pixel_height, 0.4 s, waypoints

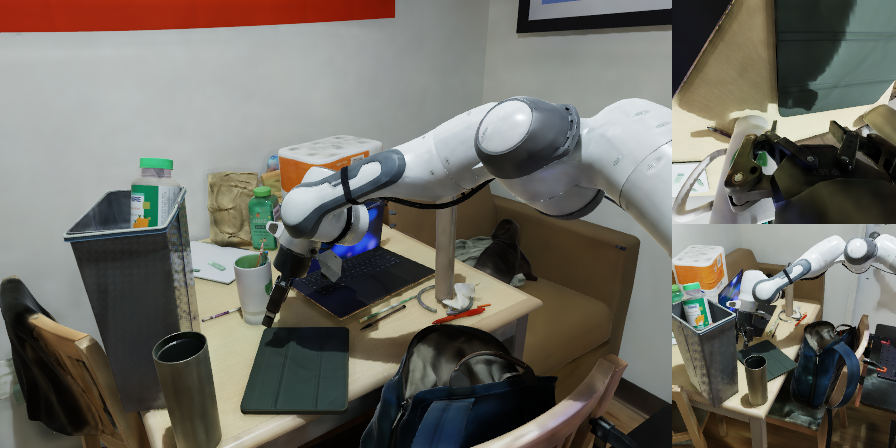R -165 555 845, -41 89 -19, -2 -22 -97, 89. Camera 612, -1 37 93, 100 4 0

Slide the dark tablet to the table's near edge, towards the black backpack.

R272332024501500499500
